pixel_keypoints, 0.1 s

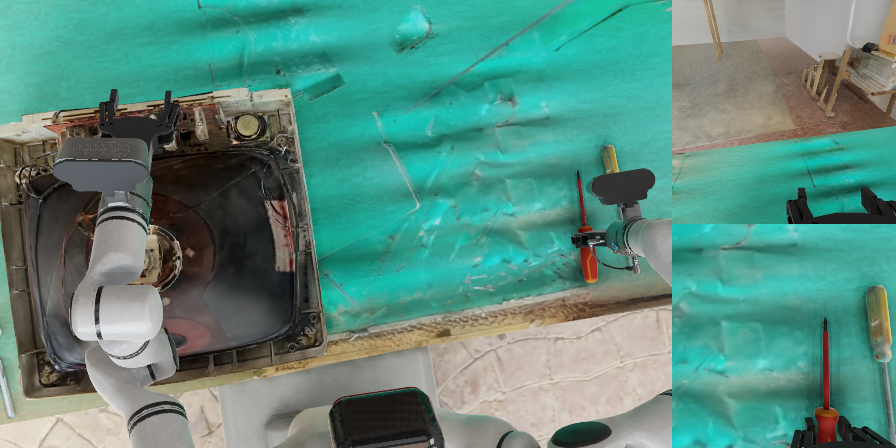R 443 23 1462, -9 1 100, 98 -16 9, 28. L -252 -158 1076, -4 -78 63, 100 1 8, 62. Camera 1449, 8 -8 -99

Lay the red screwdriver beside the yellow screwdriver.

R777521506743522506753518505
